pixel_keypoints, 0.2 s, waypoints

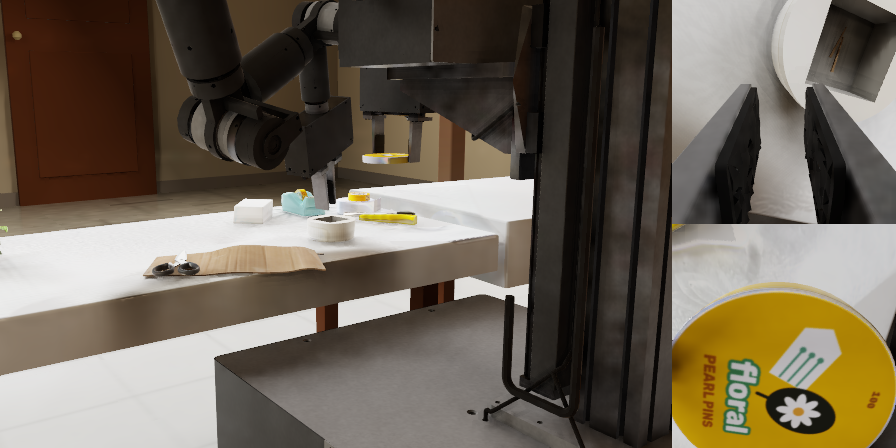R 111 -131 1283, 0 98 19, 64 15 -75, 85. L -18 -43 1189, 8 88 46, 46 -44 77, 15. Camera 265, 0 -98 -19

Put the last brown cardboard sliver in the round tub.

R560299499541394496577399502 L483371499491470488486478488
